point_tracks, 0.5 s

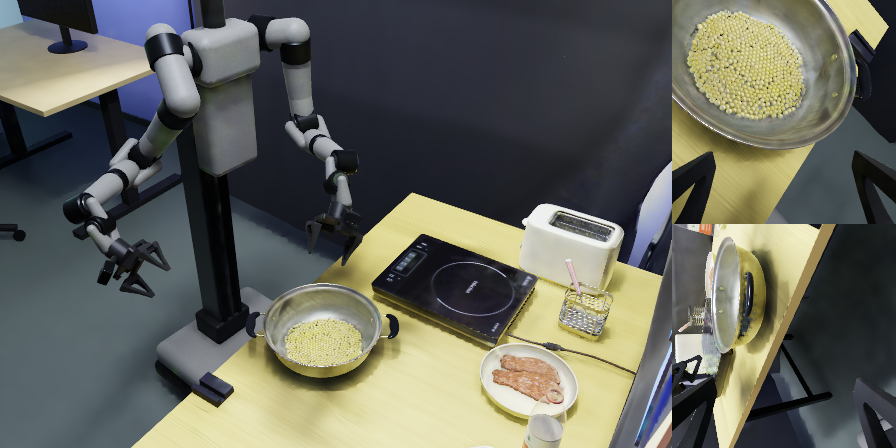R -430 136 1519, 80 60 -2, -53 73 44, 89. L -21 79 1577, -26 93 -26, -88 -34 -33, 89. Base. Camera 1107, 0 -83 -56
0: (117.9, 250.6, 1.521)
1: (167.0, 264.6, 1.495)
2: (148.4, 295.8, 1.543)
10: (340.0, 211.1, 1.608)
11: (308.0, 248.3, 1.559)
12: (346.8, 262.4, 1.594)
base: (0.000, 0.000, 0.000)

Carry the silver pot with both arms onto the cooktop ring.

0: (117.9, 250.5, 1.521)
1: (166.9, 264.5, 1.495)
2: (148.4, 295.7, 1.543)
10: (340.0, 211.1, 1.608)
11: (308.1, 248.3, 1.559)
12: (346.8, 262.4, 1.594)
base: (0.023, 0.011, -0.010)
